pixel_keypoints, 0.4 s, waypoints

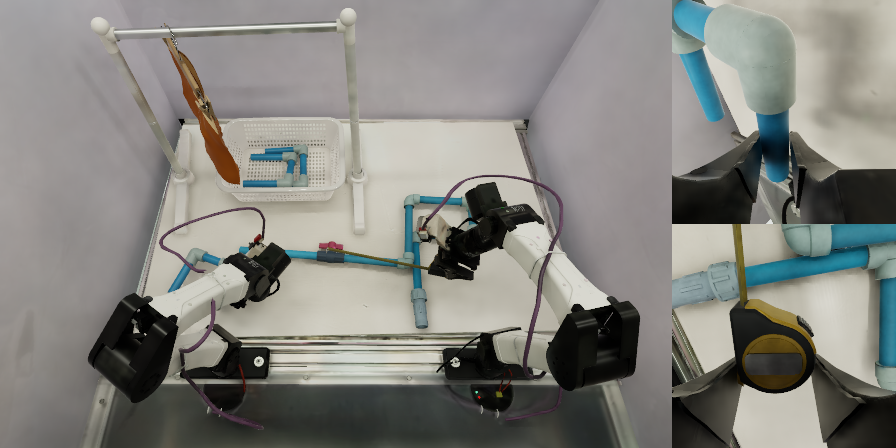R 269 97 923, -44 37 82, 21 -84 50, 54. L -288 167 946, -58 3 82, 69 55 47, 21. Camera 967, 0 -49 -87

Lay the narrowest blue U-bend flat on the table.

R650536500611575507613547493 L404620536390614527383607538
